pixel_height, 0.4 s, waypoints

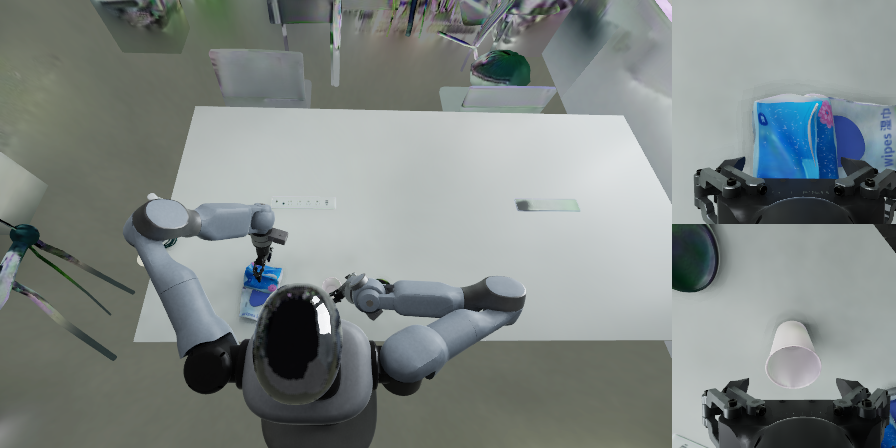R 23 1147 315, -30 89 34, -74 0 -67, 94. L -259 1220 391, -10 94 -33, -20 -34 -92, 102. Camera 1274, 2 90 45, 100 -2 0

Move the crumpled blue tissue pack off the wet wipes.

R336286127500500500501 L264272054500500500460
